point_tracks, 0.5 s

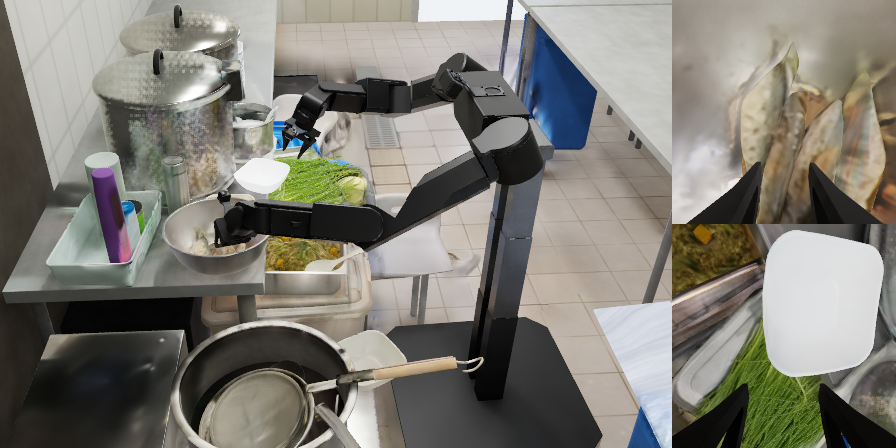R -134 -223 2183, -40 78 48, -85 -51 13, 49. L -297 50 1869, -51 46 73, 77 -15 63, 33. Camera 1164, 0 -83 -56
0: (307.1, 118.1, 2.126)
1: (301.9, 157.1, 2.179)
2: (282.9, 145.9, 2.188)
10: (241.7, 221.5, 1.782)
11: (231.6, 241.2, 1.886)
12: (214.3, 244.5, 1.853)

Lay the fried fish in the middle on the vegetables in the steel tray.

0: (307.1, 118.1, 2.126)
1: (301.9, 157.0, 2.179)
2: (282.9, 145.8, 2.188)
10: (240.1, 229.6, 1.795)
11: (229.4, 249.2, 1.897)
12: (212.4, 252.7, 1.863)
